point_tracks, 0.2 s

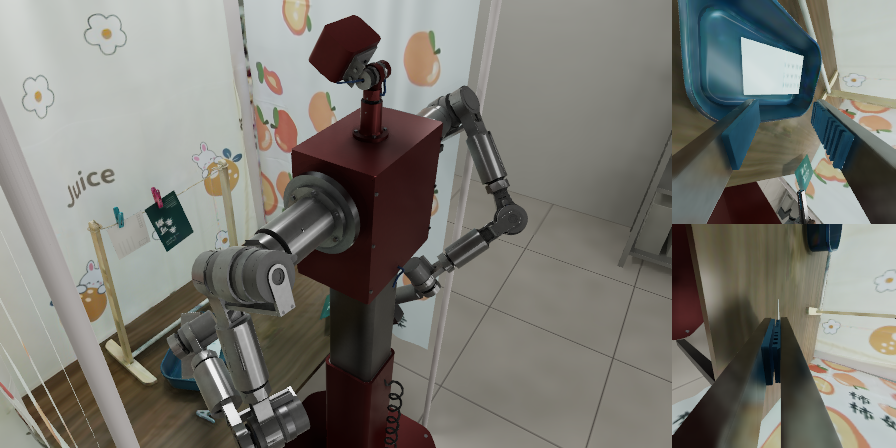R 21 245 1460, -72 28 63, -53 -81 -25, 1. L -337 306 1292, -8 21 97, -8 -98 21, 46. Camera 1142, 0 -82 -58
0: (375.5, 301.2, 1.384)
1: (345.3, 311.9, 1.462)
2: (341.4, 306.2, 1.457)
10: (194.8, 344.6, 1.175)
11: (203.4, 330.5, 1.299)
12: (204.2, 357.1, 1.285)

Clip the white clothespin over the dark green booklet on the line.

0: (369.8, 298.6, 1.392)
1: (338.5, 309.1, 1.466)
2: (335.1, 303.5, 1.461)
10: (194.9, 344.6, 1.175)
11: (203.5, 330.4, 1.299)
12: (204.2, 357.0, 1.285)
